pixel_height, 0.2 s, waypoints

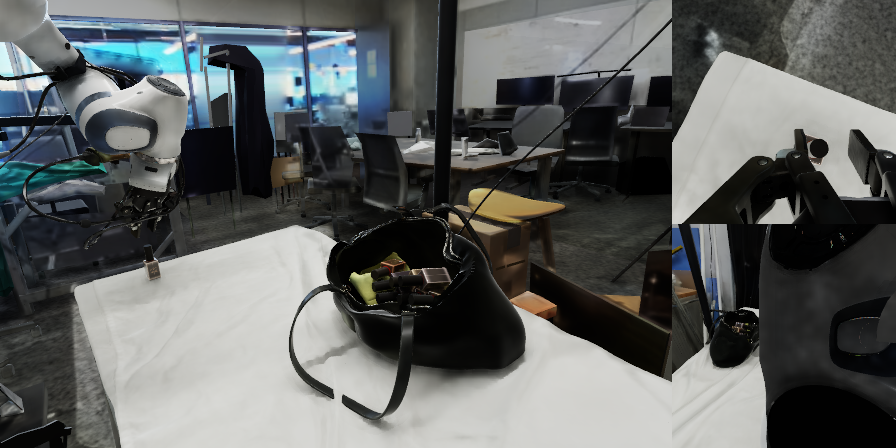R -444 275 844, -42 87 27, 52 -2 85, 36. Camera 397, -1 32 95, 100 4 0

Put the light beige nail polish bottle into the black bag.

R145232110499502501501
